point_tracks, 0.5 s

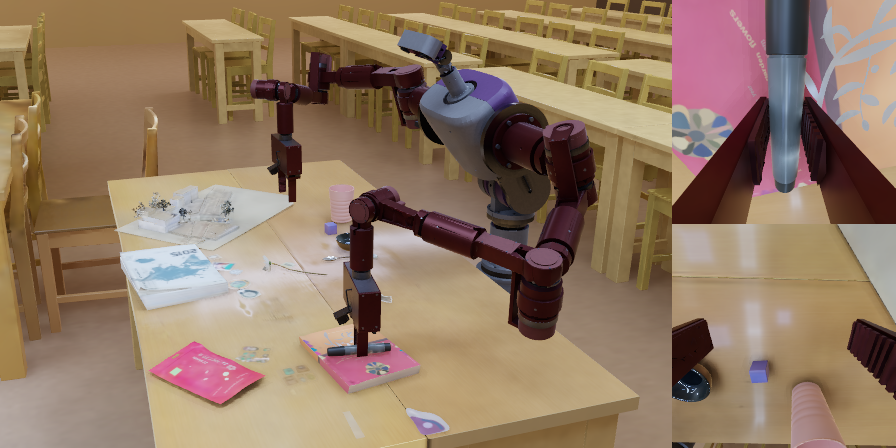R -141 -91 2274, 1 94 34, -34 -32 89, 92. L 51 252 1602, 0 94 34, -17 -34 93, 18. Camera 820, 0 -94 -34
0: (286.1, 152.4, 2.233)
1: (292.8, 198.2, 2.224)
2: (282.0, 187.2, 2.323)
10: (361.2, 293.9, 1.561)
11: (358.9, 342.7, 1.620)
12: (362.7, 351.7, 1.585)

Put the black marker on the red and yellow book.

10: (361.2, 294.0, 1.561)
11: (357.7, 339.9, 1.632)
12: (364.0, 355.0, 1.573)
